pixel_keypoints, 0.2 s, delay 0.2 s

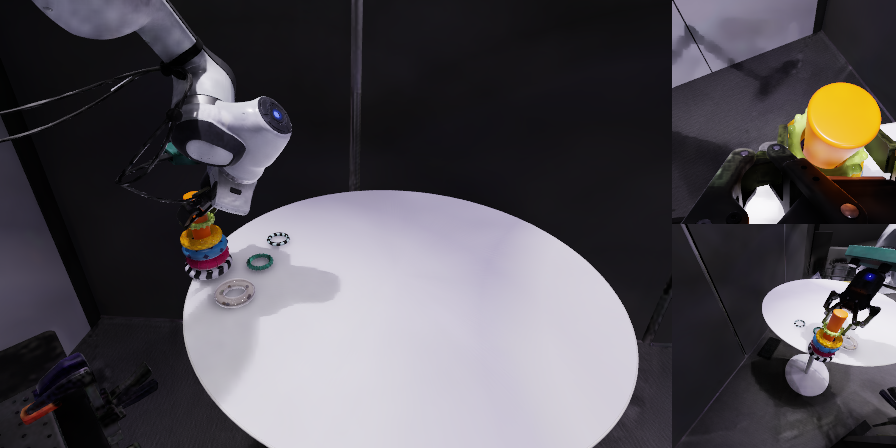R -298 -14 852, -60 46 66, 51 -42 75, 66. Camera 539, -2 -87 -49

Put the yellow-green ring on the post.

R387460519357508536373494500
